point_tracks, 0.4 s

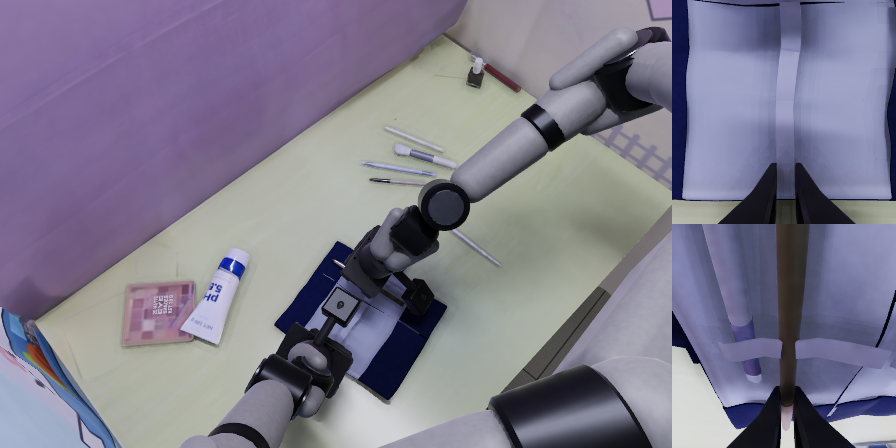R 33 81 957, -33 27 90, -57 71 -42, 7. L -9 199 887, 28 7 96, 83 48 -28, 10. Camera 889, 0 -51 -86
0: (384.0, 256.3, 0.848)
1: (359.6, 266.3, 0.962)
2: (350.9, 278.1, 0.951)
10: (304.3, 363.6, 0.772)
11: (338.1, 356.6, 0.883)
12: (322.1, 346.1, 0.891)

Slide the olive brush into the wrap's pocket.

0: (391.4, 261.1, 0.847)
1: (365.6, 272.2, 0.960)
2: (359.0, 281.0, 0.951)
10: (304.2, 363.6, 0.772)
11: (335.3, 354.8, 0.884)
12: (324.7, 347.8, 0.890)
